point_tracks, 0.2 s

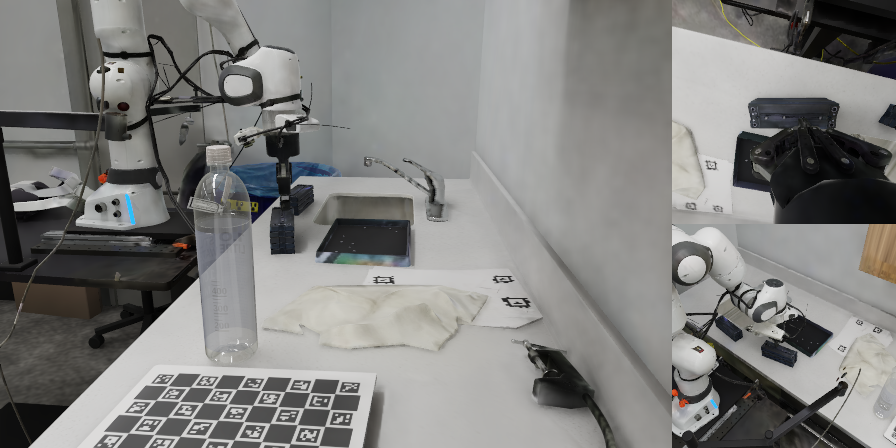R -117 -44 1234, 1 96 27, -8 -27 96, 4. Camera 387, -1 -96 -28
0: (283.5, 152.7, 1.201)
1: (285.2, 206.0, 1.223)
2: (285.3, 203.5, 1.246)

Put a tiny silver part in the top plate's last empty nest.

0: (282.8, 153.4, 1.203)
1: (284.1, 206.4, 1.227)
2: (284.2, 204.3, 1.246)
